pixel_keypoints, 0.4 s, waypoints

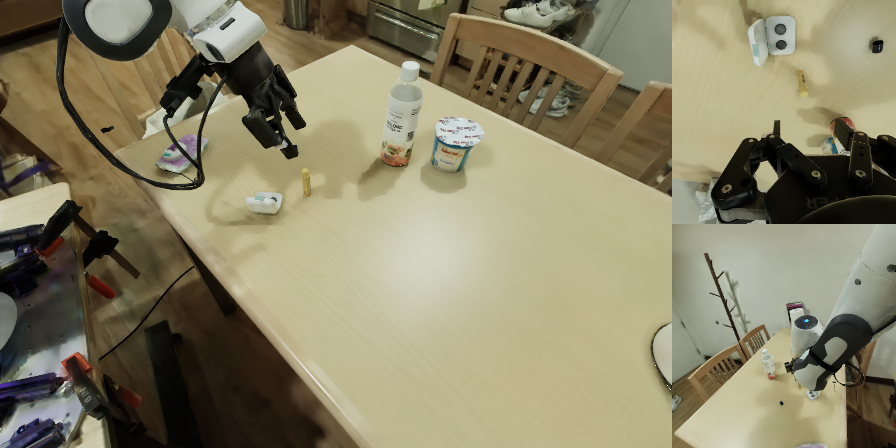R -67 -142 597, 46 59 66, 13 -78 61, 70. Camera 516, 0 -63 -78

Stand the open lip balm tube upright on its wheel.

R417270491455393491464339498
